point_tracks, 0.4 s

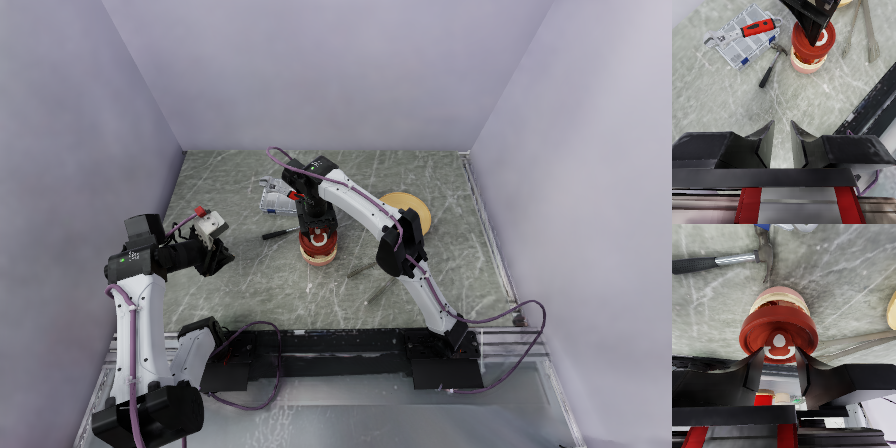R -52 32 851, -6 45 89, 98 -16 14, 49. L -273 74 728, 58 -17 79, 68 63 -37, 24. Camera 857, 2 -52 -85
0: (318.4, 215.2, 0.744)
1: (306.7, 236.7, 0.846)
2: (329.8, 232.8, 0.856)
10: (179.3, 267.0, 0.633)
11: (232.5, 259.3, 0.720)
12: (222.8, 247.5, 0.736)

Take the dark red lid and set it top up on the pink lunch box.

0: (317.2, 219.0, 0.772)
1: (308.0, 241.0, 0.872)
2: (327.6, 237.3, 0.880)
10: (179.3, 267.0, 0.633)
11: (232.5, 259.3, 0.720)
12: (222.8, 247.4, 0.736)
